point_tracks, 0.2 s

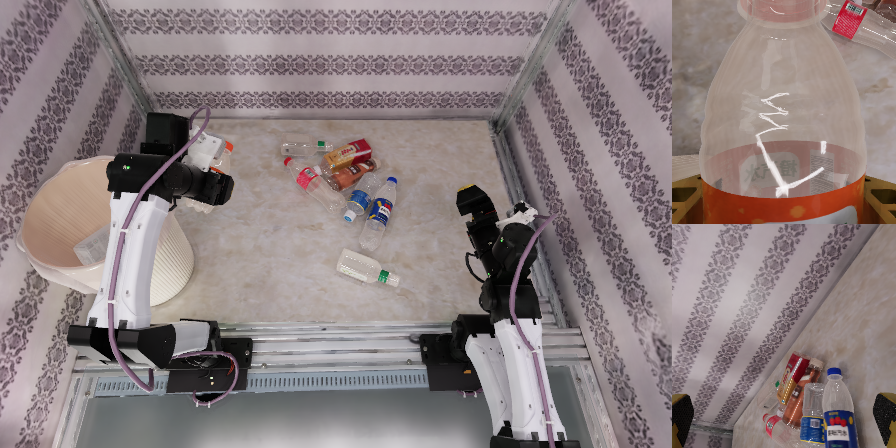R 297 -47 823, -9 -77 64, 49 52 70, 93. L -260 -84 784, 10 -5 99, 95 30 -8, 53. Camera 950, 2 -49 -87
0: (491.0, 246.7, 0.746)
1: (465.3, 187.4, 0.783)
2: (477.6, 216.4, 0.862)
10: (182.4, 179.9, 0.665)
11: (227.5, 188.8, 0.781)
12: (195.2, 178.8, 0.787)

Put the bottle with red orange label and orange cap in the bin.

0: (491.0, 246.6, 0.746)
1: (465.2, 187.4, 0.783)
2: (477.6, 216.5, 0.862)
10: (138.0, 177.4, 0.603)
11: (182.3, 179.8, 0.724)
12: (155.7, 177.1, 0.722)
